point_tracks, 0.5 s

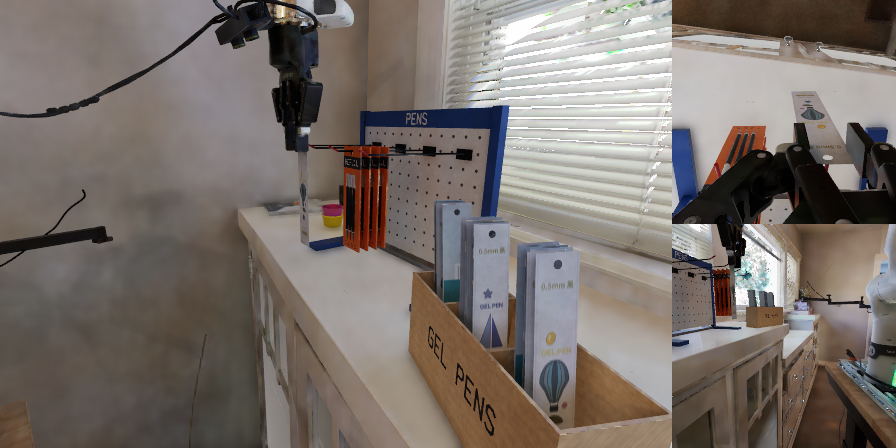R -64 -130 587, 0 96 27, -50 -23 83, 33. Camera 272, 0 -96 -27
0: (294.2, 63.0, 0.555)
1: (303.6, 144.3, 0.565)
2: (290.0, 142.8, 0.609)

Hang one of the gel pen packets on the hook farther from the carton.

0: (300.0, 64.0, 0.559)
1: (307.2, 144.5, 0.575)
2: (297.0, 143.4, 0.607)
